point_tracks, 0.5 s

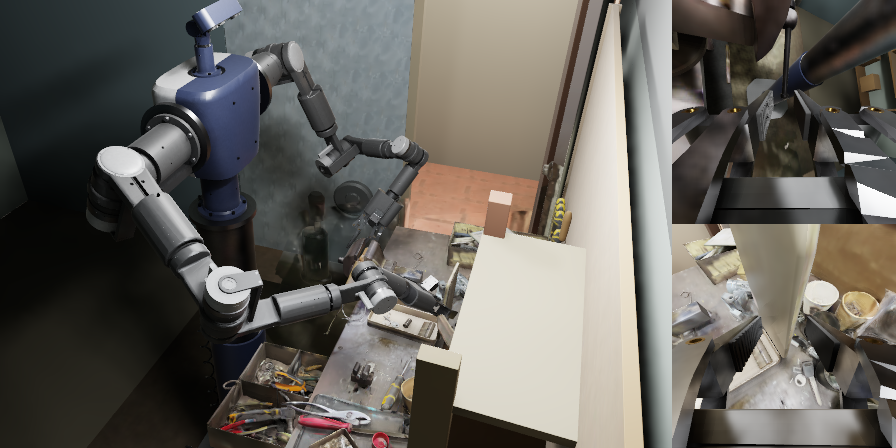R 267 205 1514, 62 31 72, 56 48 -68, 51. L 57 71 1886, -57 79 22, -80 -60 9, 25. Camera 1161, 0 -83 -56
0: (419.0, 296.5, 1.427)
1: (434.9, 299.5, 1.538)
2: (454.3, 315.8, 1.490)
10: (377.3, 216.1, 1.860)
11: (348.7, 242.9, 1.888)
12: (360.3, 251.7, 1.884)

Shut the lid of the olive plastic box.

0: (409.1, 293.8, 1.441)
1: (425.2, 297.1, 1.552)
2: (444.4, 313.5, 1.503)
10: (377.3, 216.2, 1.860)
11: (348.5, 242.8, 1.888)
12: (360.5, 251.8, 1.884)
